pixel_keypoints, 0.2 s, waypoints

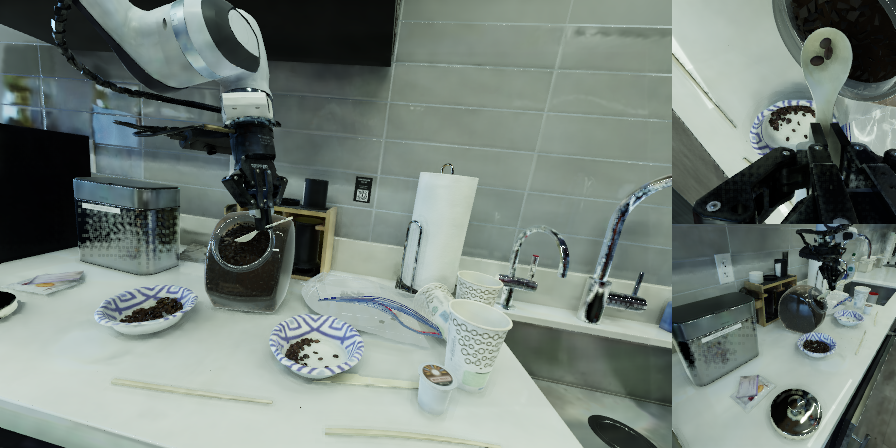R -130 -1 478, 12 99 4, 53 -10 84, 10. Camera 301, 11 -98 -18

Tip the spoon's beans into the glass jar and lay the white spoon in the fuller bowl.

R410396536422489516430488498
